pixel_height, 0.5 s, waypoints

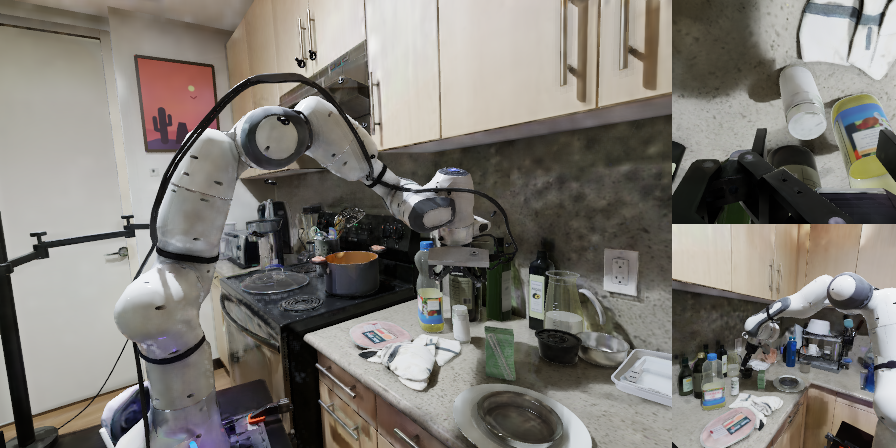R 317 300 889, 13 94 32, -92 -1 40, 80. Camera 411, -1 11 99, 100 6 0

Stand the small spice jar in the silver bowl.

R461296091499497500499
